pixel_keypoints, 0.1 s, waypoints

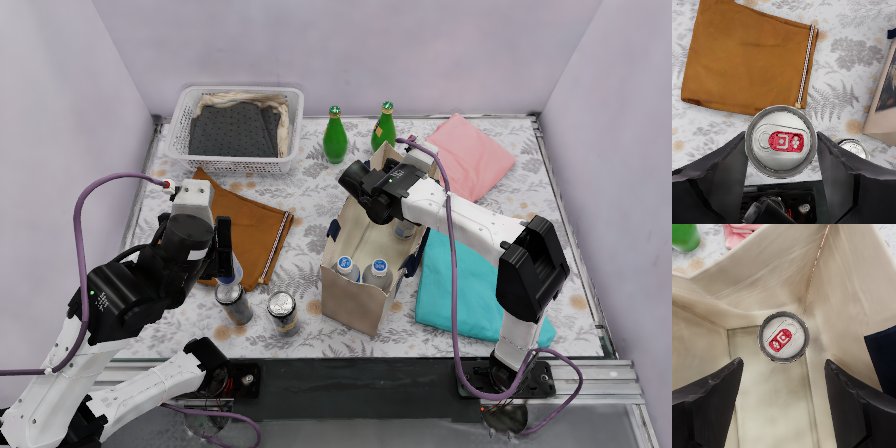R 159 -55 955, 47 -31 83, 83 47 -30, 61. L -214 38 755, 5 -42 91, 100 5 -3, 53. Camera 971, -1 -52 -86

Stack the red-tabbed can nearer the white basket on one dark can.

R551486501554449502590476500 L351602505382548508363546505
